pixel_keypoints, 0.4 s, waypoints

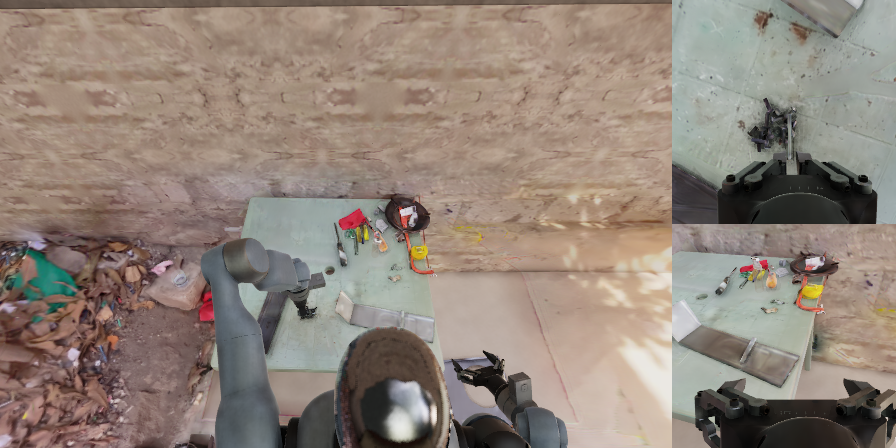R 398 398 1066, -21 -22 95, 97 -17 18, 103. L -124 346 1315, 0 64 77, 30 73 -61, 12. Camera 1256, -1 -64 -77

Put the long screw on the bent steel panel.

L466618507468643510467636504
